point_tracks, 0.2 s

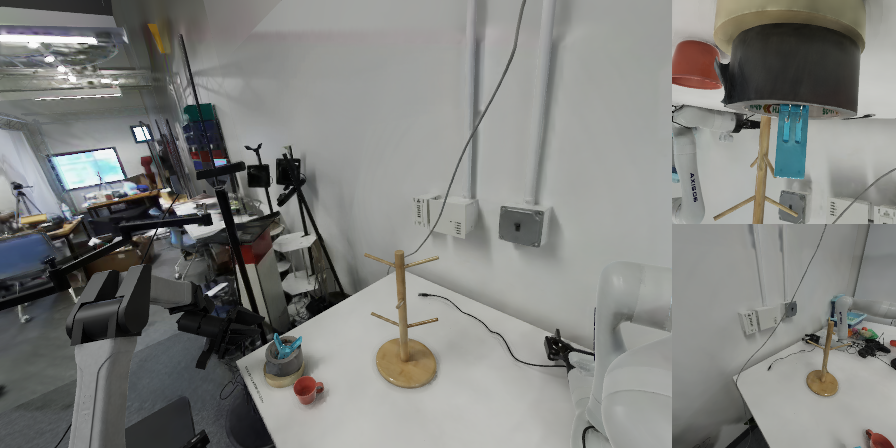R -213 274 732, 94 31 14, -6 -25 97, 51. Camera 641, -13 -93 -33
0: (214.4, 312.7, 0.715)
1: (255.4, 332.4, 0.698)
2: (261.1, 316.5, 0.766)

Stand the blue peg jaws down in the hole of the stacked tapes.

0: (210.7, 308.7, 0.707)
1: (252.4, 328.9, 0.694)
2: (258.2, 311.6, 0.760)
